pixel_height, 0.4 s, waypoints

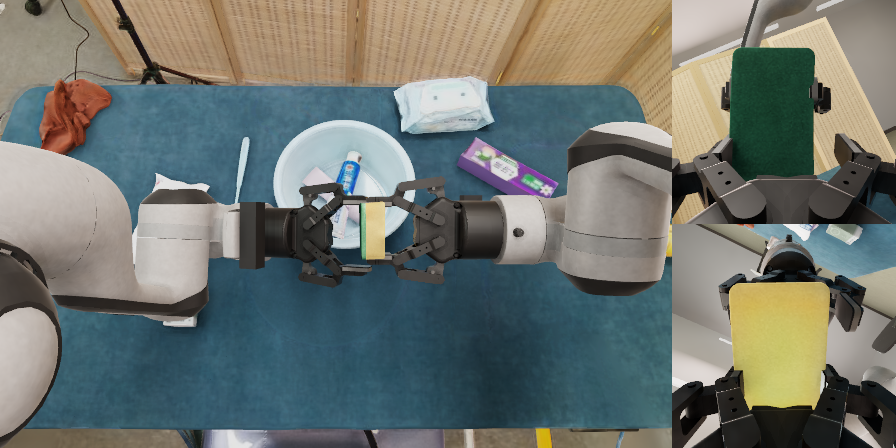R 48 545 206, -100 1 0, 0 42 -91, 57. L 44 594 216, 94 -31 -15, -1 40 -92, 85. Camera 826, 0 93 37, 100 0 0

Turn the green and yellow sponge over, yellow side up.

R375231279499500501473 L365234232500499500500
